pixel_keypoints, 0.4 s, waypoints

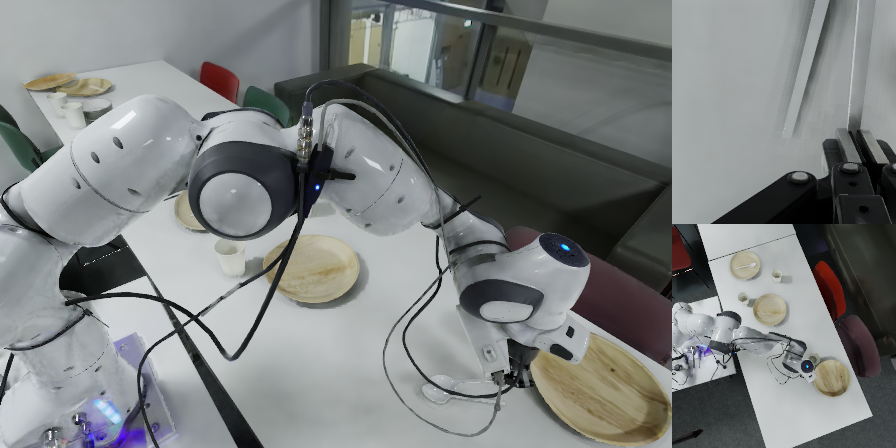R 317 299 755, 0 78 62, -11 -62 78, 5. Camera 740, 3 -78 -62

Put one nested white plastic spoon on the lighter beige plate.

R678667482661731485656717479
